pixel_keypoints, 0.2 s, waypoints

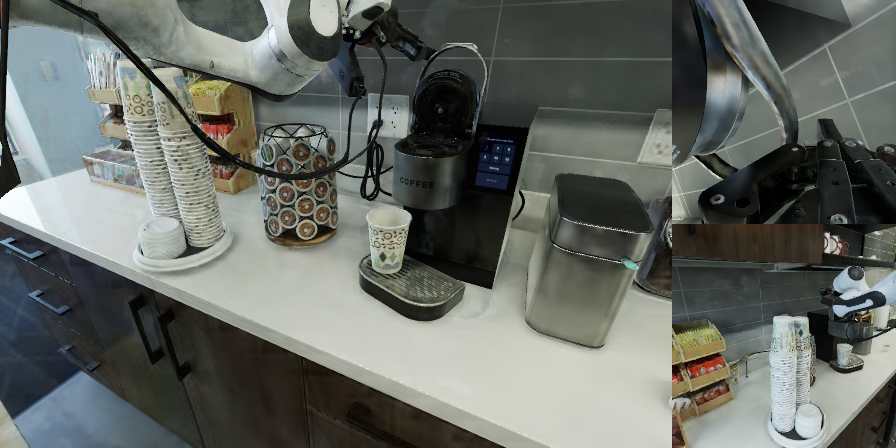R 176 -320 661, 82 11 56, -31 -73 60, 0. Camera 460, -2 -88 -47

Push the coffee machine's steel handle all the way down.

R549216495599259496594252496
